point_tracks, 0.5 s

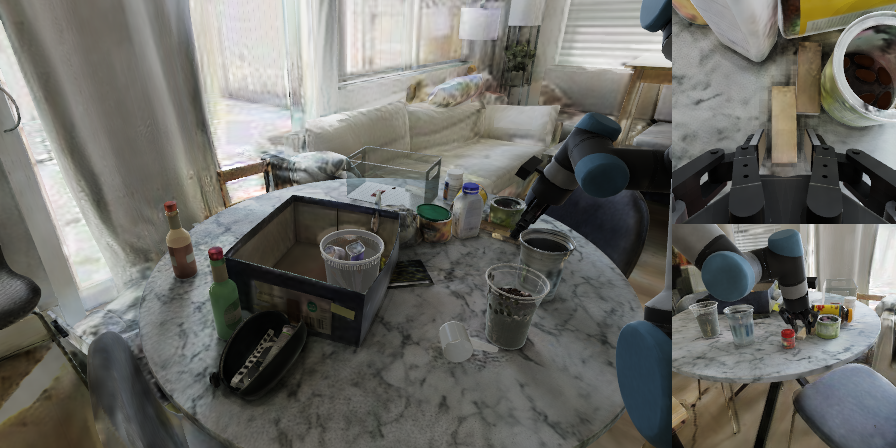R 446 14 1003, -27 72 64, 64 -37 68, 36. Camera 520, -3 -89 -46
0: (549.6, 191.7, 0.926)
1: (516.1, 234.3, 0.984)
2: (523.9, 225.6, 1.022)

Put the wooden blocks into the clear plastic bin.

0: (548.0, 194.7, 0.931)
1: (514.7, 237.0, 0.989)
2: (522.5, 228.2, 1.027)
